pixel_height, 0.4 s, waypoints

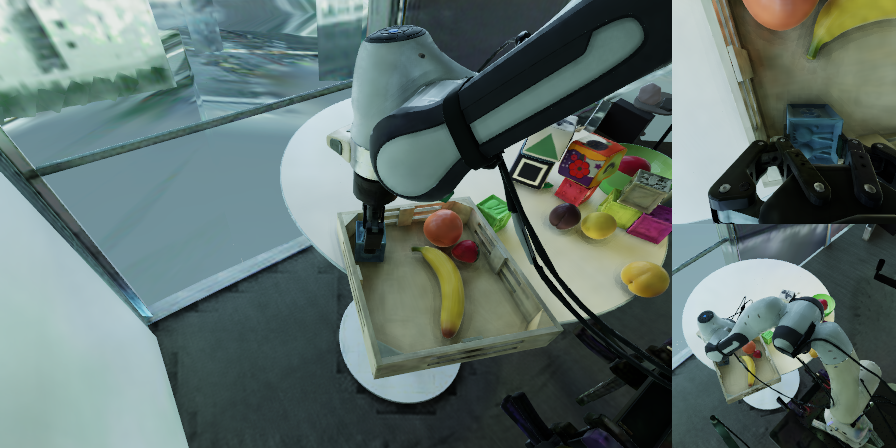R 65 460 405, 0 100 0, -6 0 -100, 50. Camera 503, 0 72 69, 100 0 0

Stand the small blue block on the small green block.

R389214106500493500461
